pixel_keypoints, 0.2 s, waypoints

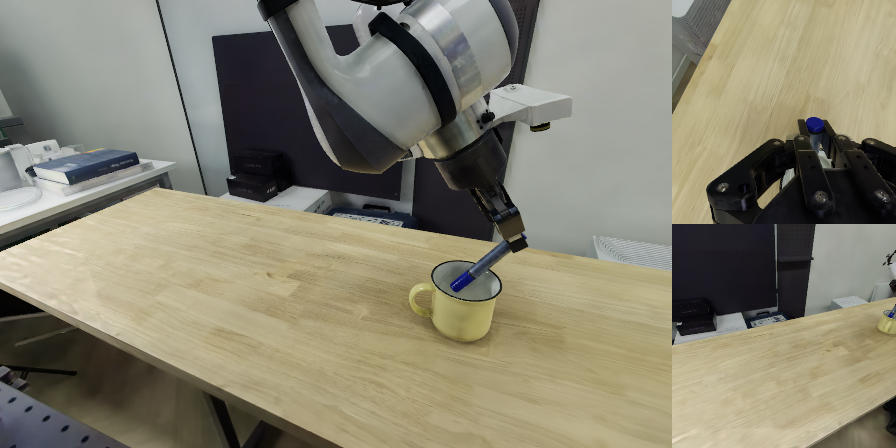R 246 20 452, 59 74 33, -9 47 -88, 19. Camera 392, -6 -88 -47

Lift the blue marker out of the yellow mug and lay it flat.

R639334415676449409682458442
